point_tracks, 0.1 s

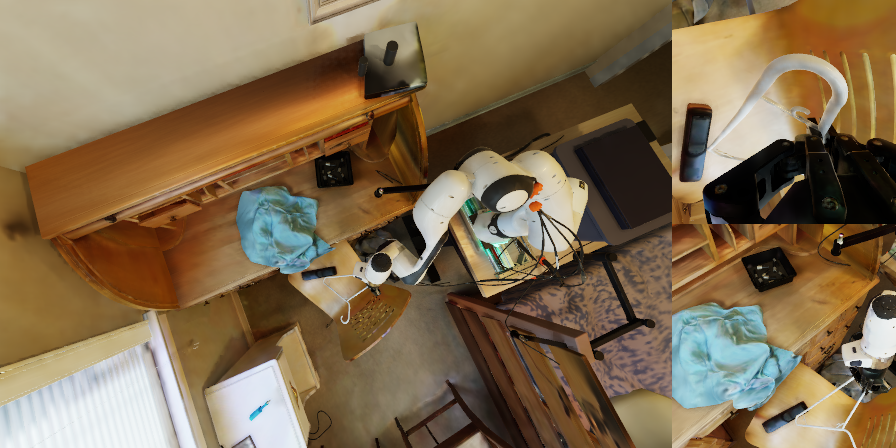R 158 295 1053, 1 48 88, 44 79 -43, 7. Camera 1063, 0 -15 -99
0: (372.8, 279.5, 0.947)
1: (367.8, 283.4, 1.059)
2: (370.7, 288.7, 1.047)

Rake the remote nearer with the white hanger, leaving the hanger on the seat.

0: (376.3, 278.8, 0.956)
1: (372.9, 283.7, 1.065)
2: (375.0, 287.5, 1.056)
